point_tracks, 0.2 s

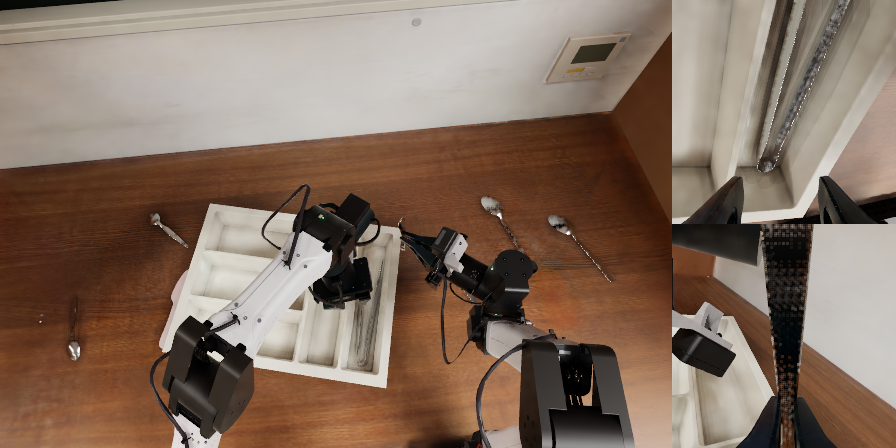R 129 26 794, -82 -49 28, 54 -83 14, 8. L 32 146 828, 27 59 76, 96 -24 -15, 38. Camera 917, -2 -45 -89
0: (468.1, 273.7, 0.759)
1: (403.5, 245.1, 0.792)
2: (411.6, 232.3, 0.796)
10: (335.8, 268.9, 0.737)
11: (367.9, 298.4, 0.824)
12: (338.1, 304.9, 0.832)

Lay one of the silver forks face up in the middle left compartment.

0: (457.2, 278.9, 0.753)
1: (391.5, 252.3, 0.782)
2: (396.7, 242.5, 0.785)
10: (316.0, 264.2, 0.722)
11: (363.6, 293.3, 0.796)
12: (328.3, 309.6, 0.807)
